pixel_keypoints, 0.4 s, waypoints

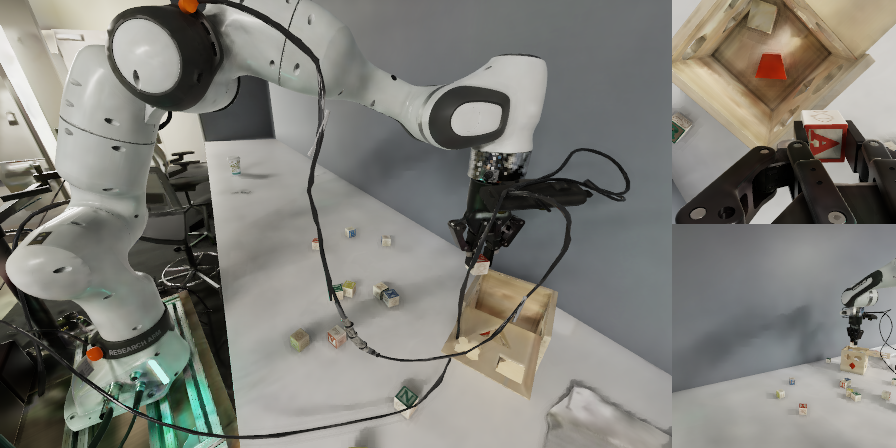R 283 71 540, 5 90 42, -99 8 -6, 30. Camera 513, -4 -89 -45

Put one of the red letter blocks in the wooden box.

R685484438674570450663571452
